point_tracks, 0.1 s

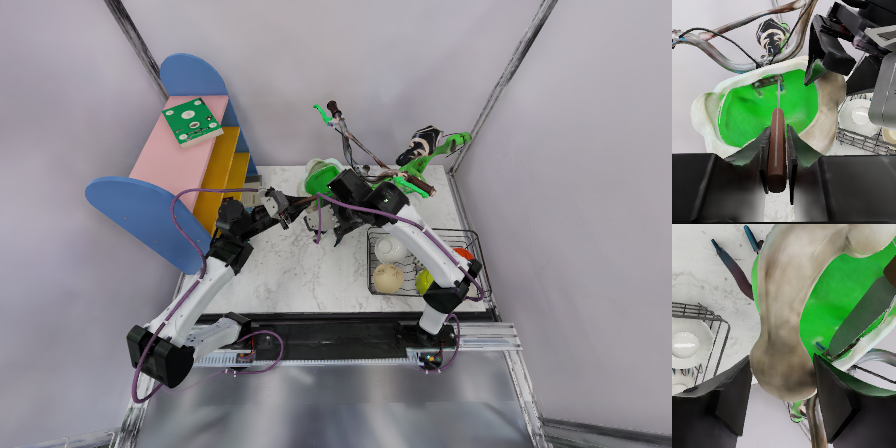R 34 -44 771, -33 2 94, -39 -92 -11, 56. L -86 -63 733, 85 -48 19, 52 84 -19, 13. Camera 960, 0 -52 -85
0: (365.5, 205.2, 0.658)
1: (352.5, 220.8, 0.776)
2: (342.7, 197.0, 0.767)
10: (266.3, 222.0, 0.710)
11: (308.2, 206.1, 0.730)
12: (302.4, 196.4, 0.736)

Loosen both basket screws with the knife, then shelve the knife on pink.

0: (365.4, 205.3, 0.658)
1: (349.8, 214.5, 0.773)
2: (345.3, 203.5, 0.769)
10: (266.7, 221.3, 0.712)
11: (307.4, 203.8, 0.732)
12: (303.9, 197.9, 0.736)
